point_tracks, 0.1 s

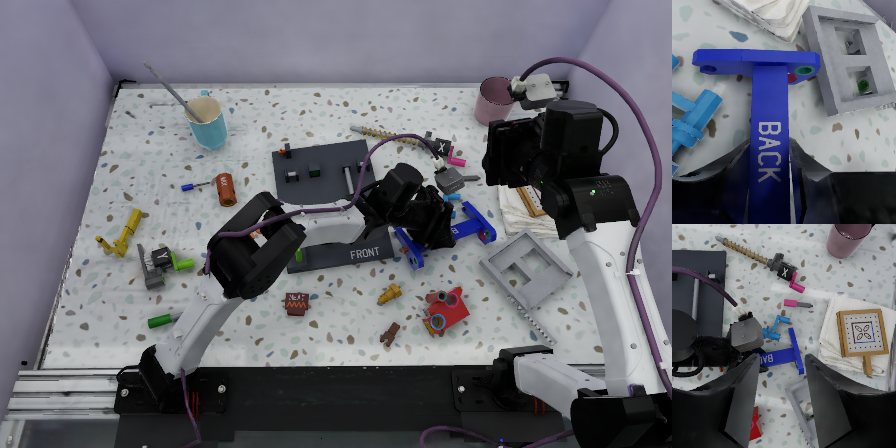R 268 -109 815, -14 -46 88, 98 -17 7, 45. L 229 23 1028, 87 11 47, 34 55 -76, 32. Camera 949, 0 -48 -88
0: (536.0, 186.0, 0.710)
1: (480.7, 160.5, 0.813)
2: (518.5, 154.0, 0.818)
10: (399.8, 229.0, 0.972)
11: (453.6, 242.6, 1.009)
12: (440.9, 228.3, 1.048)

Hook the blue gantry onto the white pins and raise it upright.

0: (535.1, 209.5, 0.694)
1: (484.2, 178.0, 0.797)
2: (515.7, 171.4, 0.798)
10: (396.5, 219.9, 0.941)
11: (450.2, 230.1, 0.983)
12: (445.3, 225.0, 0.999)
